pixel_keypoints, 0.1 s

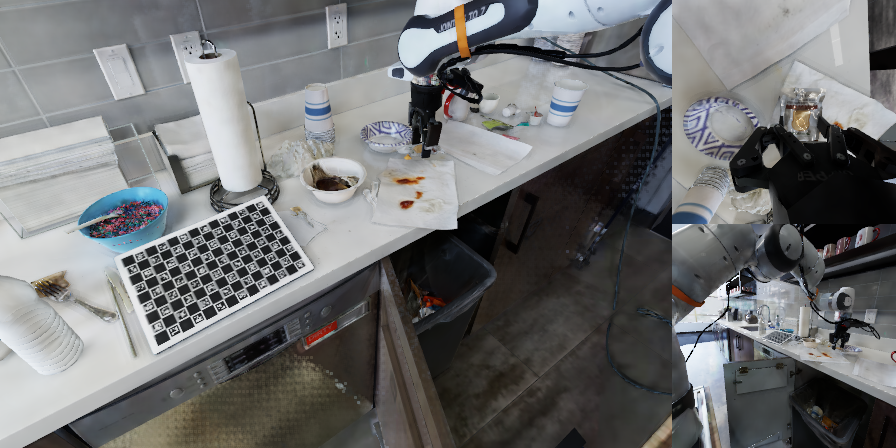R 211 -188 905, 5 76 65, 20 63 -75, 62. Camera 518, -5 -76 -65

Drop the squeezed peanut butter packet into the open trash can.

R590314493581380478588391510
